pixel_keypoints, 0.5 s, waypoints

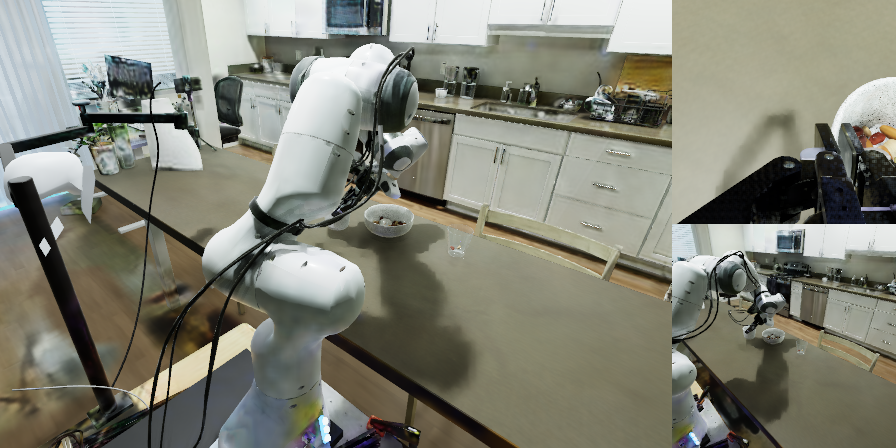R 0 -35 1196, -70 61 38, 5 -48 87, 9. Camera 640, 0 -88 -48

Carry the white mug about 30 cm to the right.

R527442491499482493499478486
